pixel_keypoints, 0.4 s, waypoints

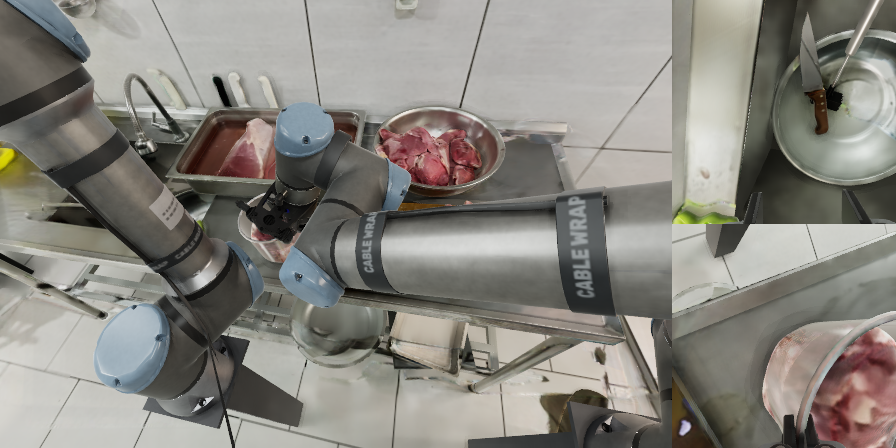R -93 11 670, -17 44 88, -83 -54 11, 7. L -593 -135 785, 27 65 71, 2 -74 67, 51. Camera 919, -10 -58 -81

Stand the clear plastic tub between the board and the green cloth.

R459473510460517509453509507 L228361500278408503262436497
